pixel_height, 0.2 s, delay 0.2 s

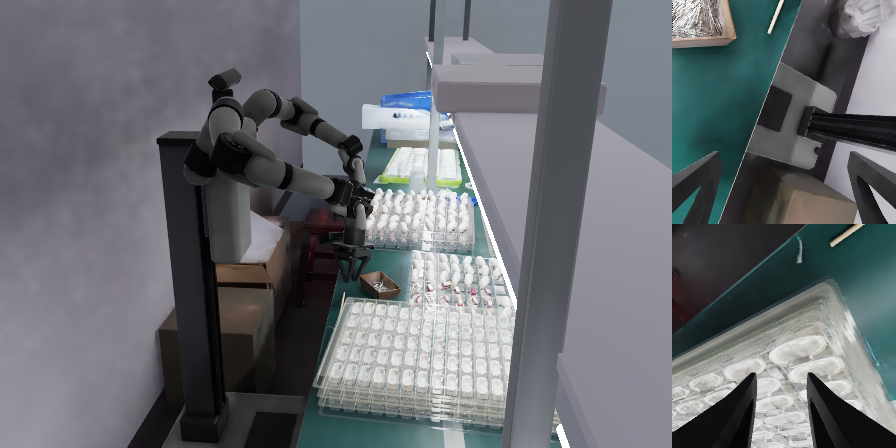R 38 693 1494, -9 97 -21, 66 21 72, 31. L 36 686 1894, -25 82 -51, -88 -42 -25, 81. Camera 859, 0 34 94, 100 0 0

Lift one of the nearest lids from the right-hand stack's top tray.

R356284159495468507481 L351225172483484512499
